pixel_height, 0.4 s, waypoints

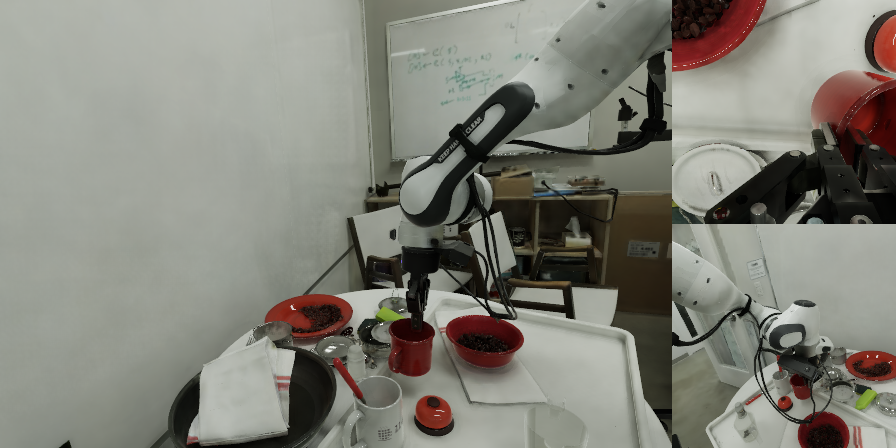R 137 398 677, -10 98 -15, -41 -18 -89, 7. Camera 527, -2 24 97, 100 8 0

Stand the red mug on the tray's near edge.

R423321139500500496493
